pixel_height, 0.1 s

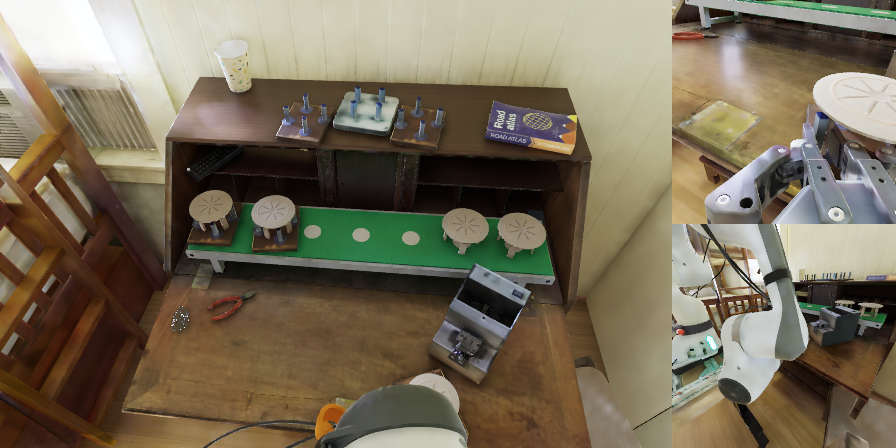R 115 922 251, -37 24 90, 92 -3 39, 17. Camera 947, -3 77 63, 100 4 0

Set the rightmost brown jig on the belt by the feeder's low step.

R414421025502501500483
